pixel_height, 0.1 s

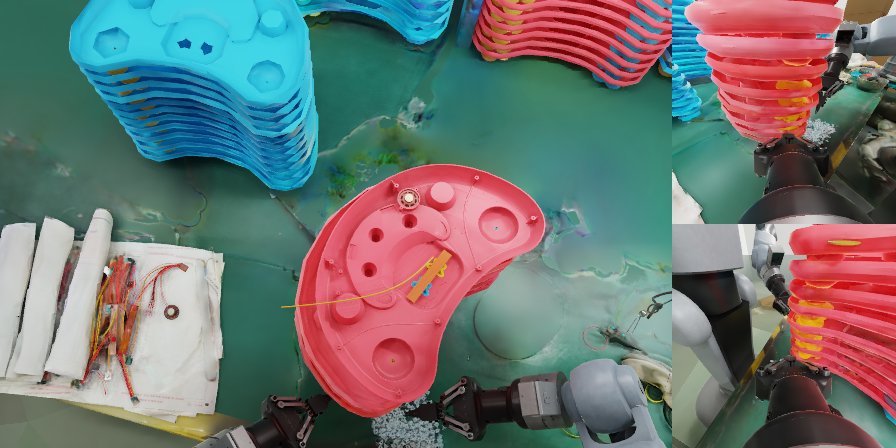R 116 1056 54, -82 58 -5, -6 0 100, 0. L -7 1058 82, 68 58 45, 55 0 -83, 0. Camera 1139, 0 94 33, 100 0 0

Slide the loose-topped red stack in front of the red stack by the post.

R408409082500495500500 L333395082500500500500
